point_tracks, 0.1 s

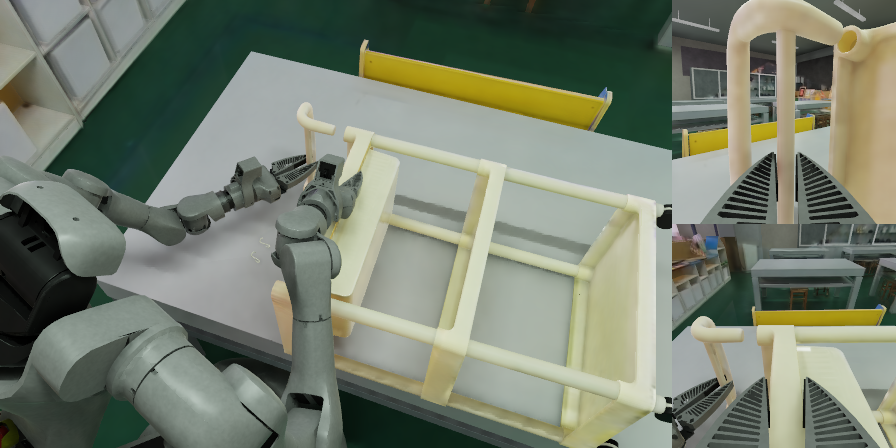R 27 -111 1165, 29 -41 87, 94 28 -18, 39. L -68 -165 1404, 84 -42 33, 54 69 -48, 21. Camera 1243, 0 -56 -83
0: (332.2, 193.4, 1.061)
1: (335.4, 170.7, 1.170)
2: (360.6, 177.5, 1.160)
10: (270.8, 180.1, 1.364)
11: (314.5, 167.2, 1.394)
12: (306.6, 157.4, 1.414)

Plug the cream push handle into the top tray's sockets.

0: (331.1, 194.5, 1.063)
1: (342.4, 174.5, 1.170)
2: (350.9, 176.7, 1.166)
10: (273.6, 180.7, 1.365)
11: (315.3, 165.4, 1.399)
12: (311.5, 160.6, 1.409)
